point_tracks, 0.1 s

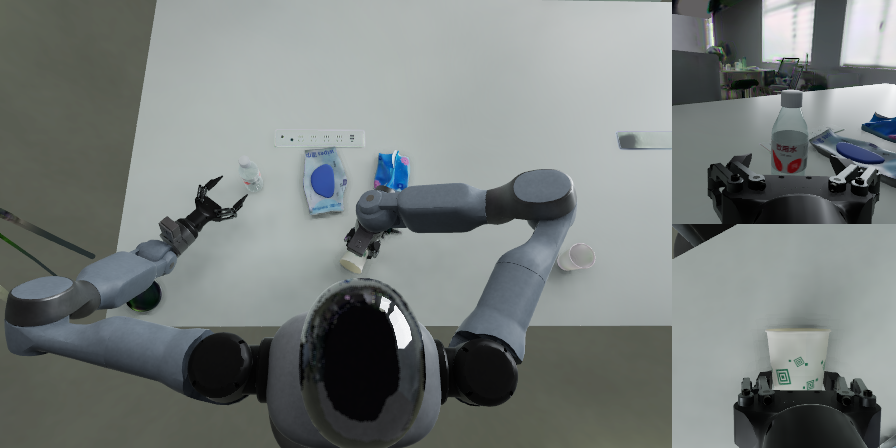R 68 84 1238, -9 39 92, -87 -48 12, 58. L -293 -111 1203, 59 -68 43, 79 58 -18, 94. Camera 1227, 1 -30 -96
0: (364.9, 238.0, 1.128)
1: (370.2, 258.7, 1.234)
2: (347.3, 245.9, 1.243)
10: (204.3, 213.4, 1.151)
11: (249.5, 196.9, 1.193)
12: (220.0, 174.7, 1.214)

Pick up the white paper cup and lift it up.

0: (365.8, 235.7, 1.106)
1: (365.1, 253.6, 1.214)
2: (353.9, 247.4, 1.219)
10: (204.3, 213.4, 1.152)
11: (249.5, 197.1, 1.193)
12: (220.0, 174.8, 1.214)
